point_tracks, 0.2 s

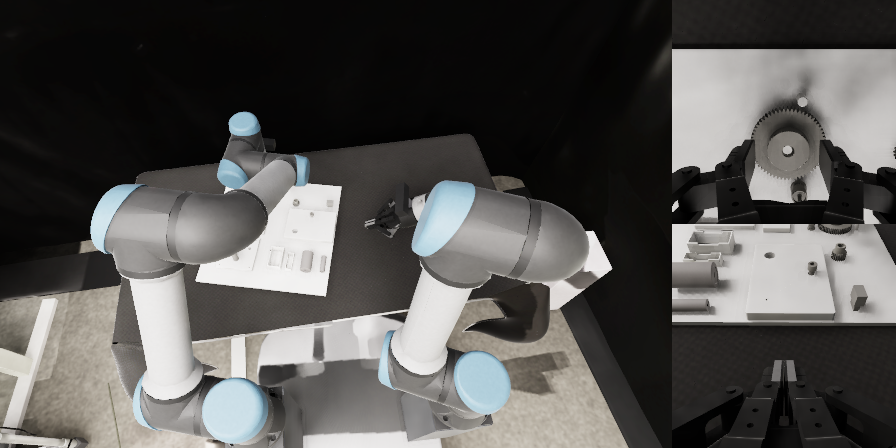R 105 0 1182, -77 24 59, 12 -85 50, 1. L -231 -108 1277, 2 52 86, 99 10 -8, 45. Camera 1085, -2 -51 -86
0: (407.3, 213.6, 1.110)
1: (371.5, 227.2, 1.176)
2: (372.0, 221.0, 1.187)
10: (256.3, 165.9, 1.174)
11: (273.4, 191.1, 1.274)
12: (253.3, 189.2, 1.279)

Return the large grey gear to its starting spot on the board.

0: (407.4, 213.5, 1.110)
1: (371.6, 227.0, 1.176)
2: (372.1, 221.2, 1.187)
10: (257.0, 168.0, 1.181)
11: (274.0, 192.8, 1.281)
12: (254.0, 190.9, 1.286)
